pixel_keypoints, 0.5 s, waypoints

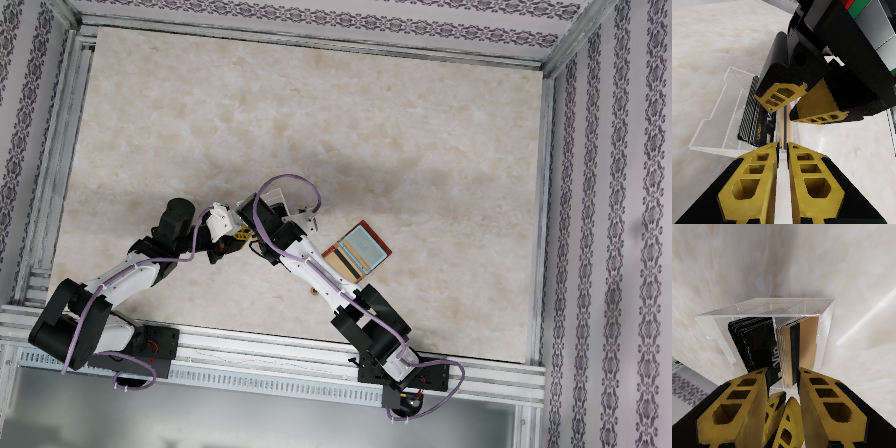R -153 8 1406, -25 -12 96, 25 95 18, 25. L -201 22 1403, 83 -9 56, 35 86 -38, 7. Camera 1451, 0 -18 -98

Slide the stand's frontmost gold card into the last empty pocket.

R440517504430494504434518503 L363521500415518500412507498
